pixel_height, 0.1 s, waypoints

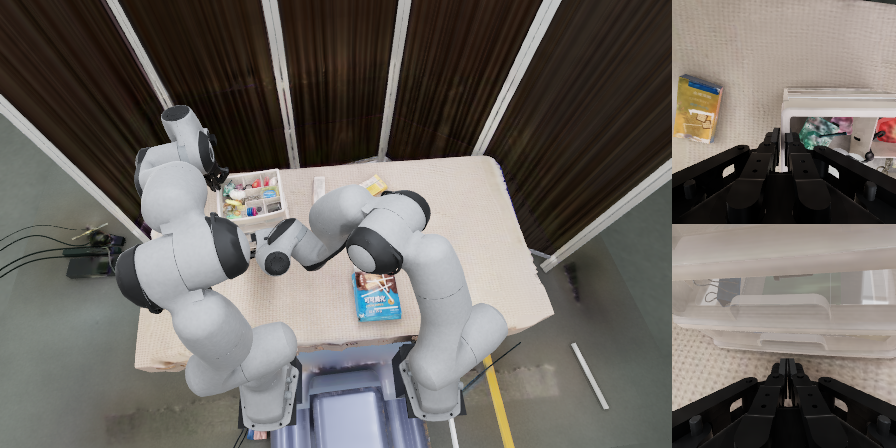R -282 1194 549, -31 81 50, 94 18 30, 1. L -414 985 681, -1 100 1, 98 1 18, 5. Camera 1226, -2 88 48, 100 2 0

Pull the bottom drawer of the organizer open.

R262249030499501502499 L217188233499499499495
